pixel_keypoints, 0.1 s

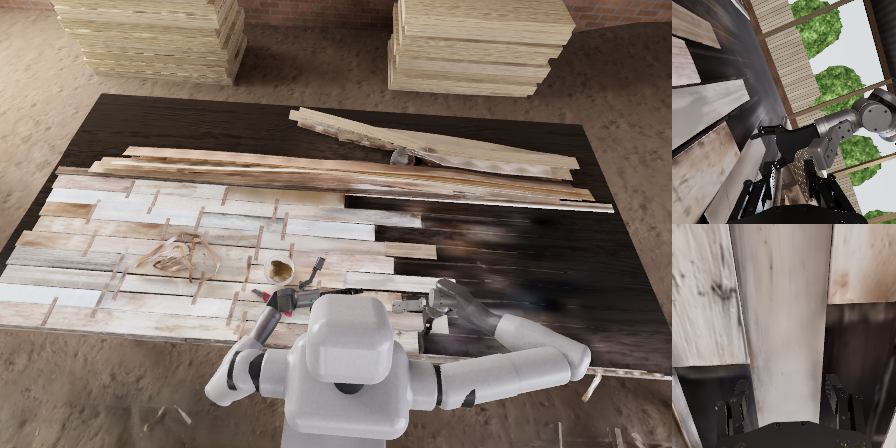R 318 355 1235, -2 51 86, 6 -86 51, 72. L 81 235 1186, 99 -11 9, 6 -22 -97, 30. Camera 1256, 2 -51 -86

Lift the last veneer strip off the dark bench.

R595631503587667500586625504 L489607500524599504522600496
